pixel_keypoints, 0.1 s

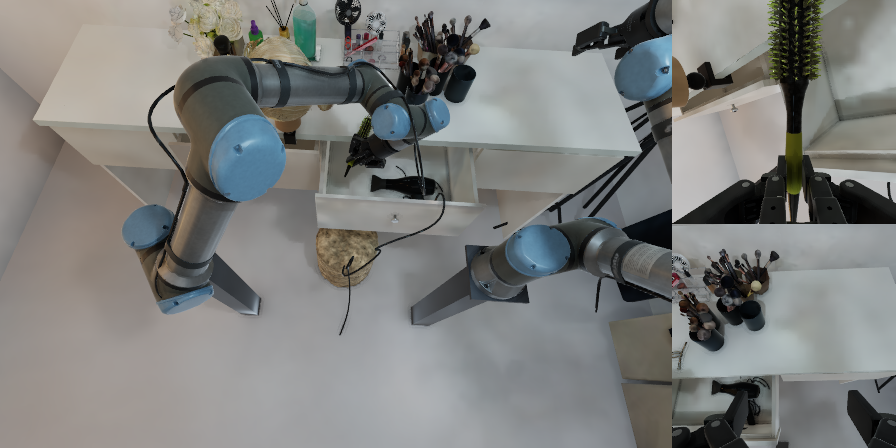R 555 -366 721, 1 -13 99, 100 8 0, 88. L 49 -191 1021, -60 21 77, 73 53 43, 16. Camera 935, 2 -39 -92

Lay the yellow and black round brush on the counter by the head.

L544377509518403505514398511
